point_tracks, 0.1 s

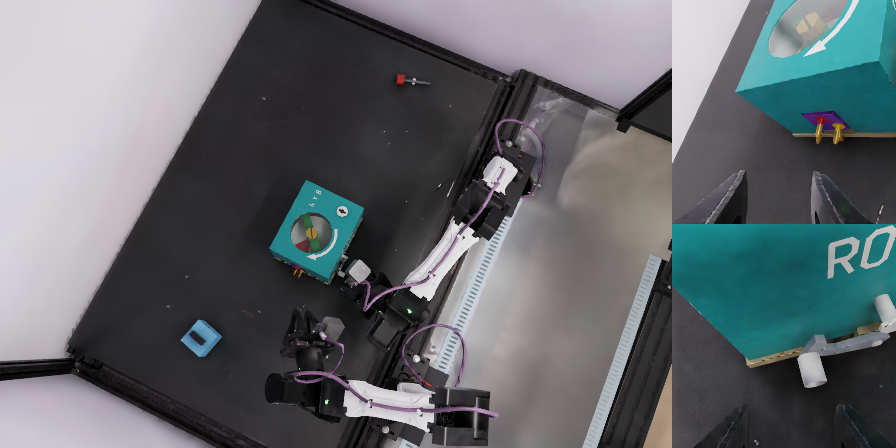R 36 145 1324, -65 -25 72, 62 -73 30, 35. L -74 200 1195, -18 -81 56, 78 23 58, 27. Camera 1369, 0 -22 -98
0: (385.9, 301.0, 1.237)
1: (343.8, 292.4, 1.315)
2: (357.6, 275.3, 1.332)
10: (310.3, 367.7, 1.128)
11: (310.7, 316.7, 1.208)
12: (293.3, 313.8, 1.181)

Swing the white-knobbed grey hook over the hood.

0: (386.8, 299.2, 1.238)
1: (345.4, 289.6, 1.318)
2: (359.0, 272.6, 1.332)
10: (310.4, 367.7, 1.128)
11: (310.7, 316.7, 1.208)
12: (293.5, 313.8, 1.181)
